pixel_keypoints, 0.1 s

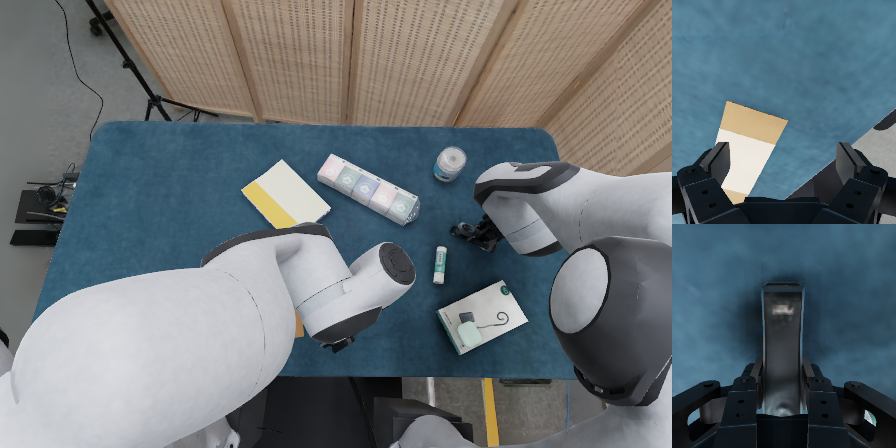R 364 27 895, -24 27 93, -42 84 -35, 24. L -44 219 748, -41 50 77, 49 83 -28, 76. Camera 858, 2 -38 -92

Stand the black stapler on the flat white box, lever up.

R673494485641509482640519491 L468630516447683506442613520
